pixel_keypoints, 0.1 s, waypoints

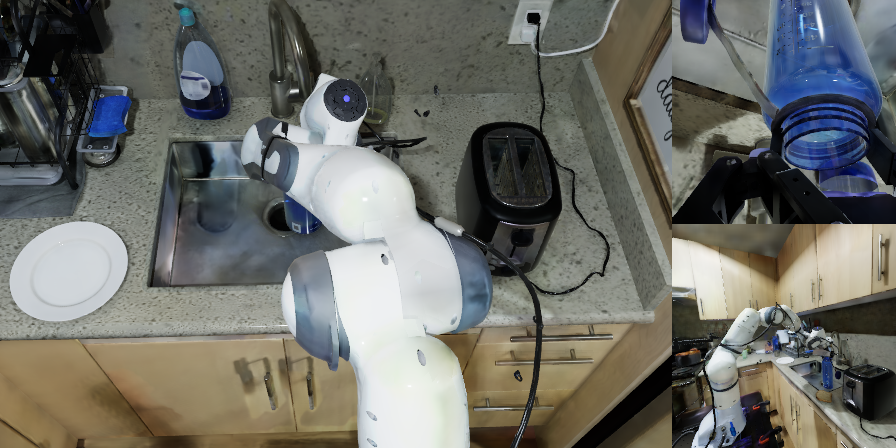R -74 -160 1290, -26 8 96, -88 39 -27, 60. Camera 1096, 0 -56 -83

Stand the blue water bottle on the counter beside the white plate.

R475360466470376465452386473
